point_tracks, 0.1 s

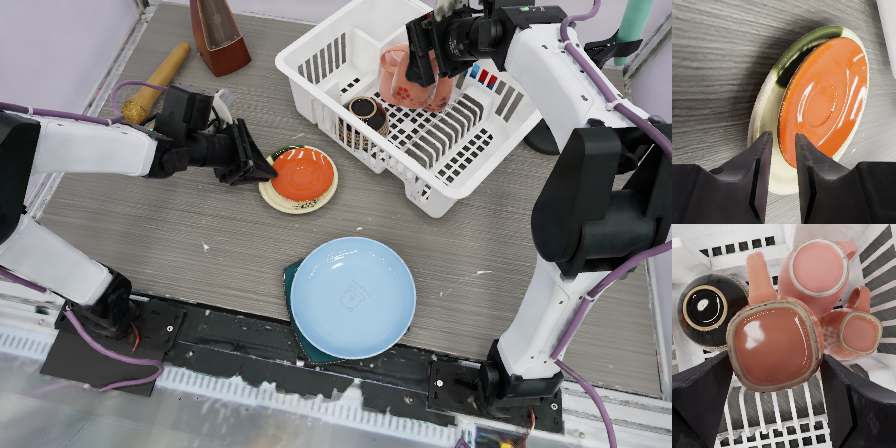R 154 -274 737, -44 -30 84, 82 -51 25, 65. L -130 -96 804, 58 -7 81, 76 -33 -57, 19. Camera 715, 1 -44 -90
0: (476.5, 63.0, 0.635)
1: (406.6, 74.8, 0.726)
2: (444.8, 53.8, 0.747)
10: (214.6, 170.1, 0.707)
11: (273.7, 168.3, 0.793)
12: (259.8, 176.5, 0.815)

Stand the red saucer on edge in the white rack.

0: (469.9, 82.5, 0.671)
1: (412.5, 84.9, 0.766)
2: (431.4, 73.7, 0.776)
10: (219.2, 171.1, 0.713)
11: (277.2, 169.0, 0.799)
12: (264.0, 177.1, 0.821)
